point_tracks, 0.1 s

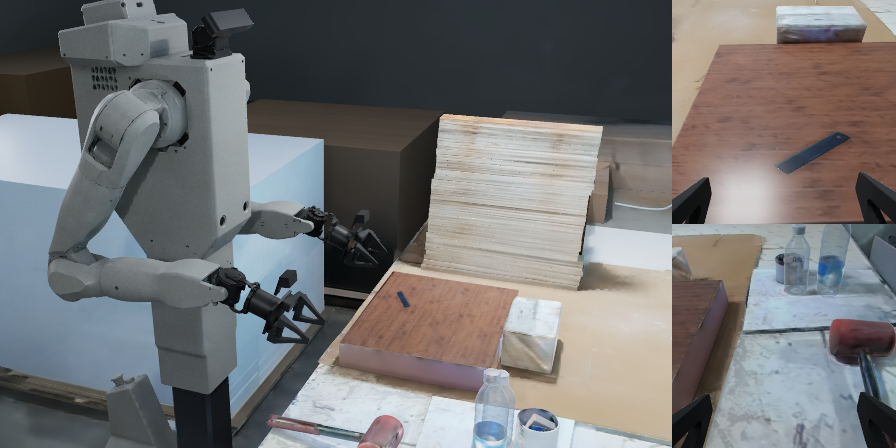R -52 229 1589, 89 42 -19, -34 34 -88, 89. L 118 94 2022, 86 47 -18, -36 32 -87, 89. Base. Camera 935, 0 -94 -34
0: (263.9, 305.0, 1.611)
1: (321.2, 318.1, 1.637)
2: (302.3, 341.6, 1.541)
10: (341.1, 237.3, 2.044)
11: (372.3, 265.4, 1.974)
12: (384.7, 251.0, 2.070)
base: (0.000, 0.000, 0.000)

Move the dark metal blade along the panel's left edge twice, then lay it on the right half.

10: (341.1, 237.3, 2.044)
11: (372.3, 265.3, 1.974)
12: (384.7, 250.9, 2.070)
base: (0.005, -0.009, 0.000)
